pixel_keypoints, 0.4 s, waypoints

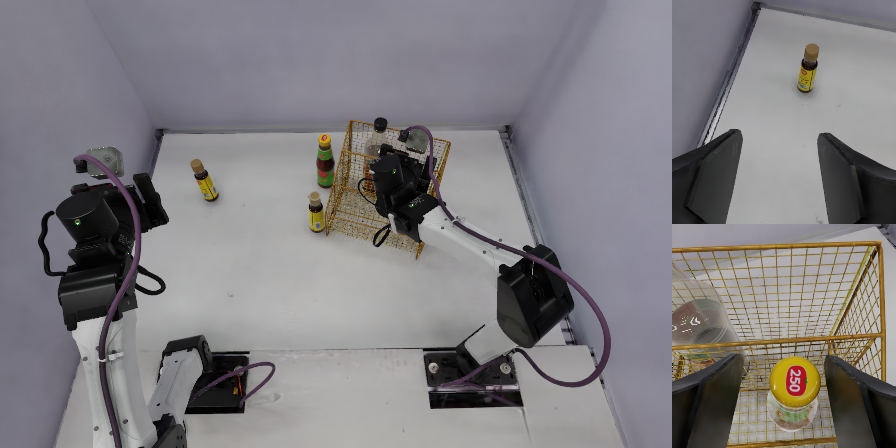R 167 -133 920, 34 -65 68, 94 30 -18, 59. L -366 -46 719, -23 -65 72, 97 -21 12, 54. Camera 950, 0 -51 -86

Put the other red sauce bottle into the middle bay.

R565455463557402471594415467 L315510559351445546316446557
